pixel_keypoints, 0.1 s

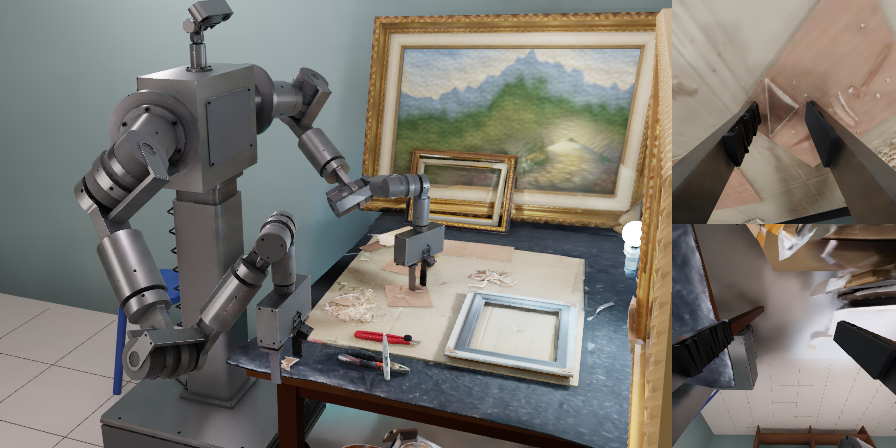R -99 284 1436, 1 94 34, -35 32 -88, 96. L 235 172 2034, 0 94 34, -73 23 -64, 41. Camera 884, 0 -94 -34

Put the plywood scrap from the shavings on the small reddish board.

L579522494568585492585575496
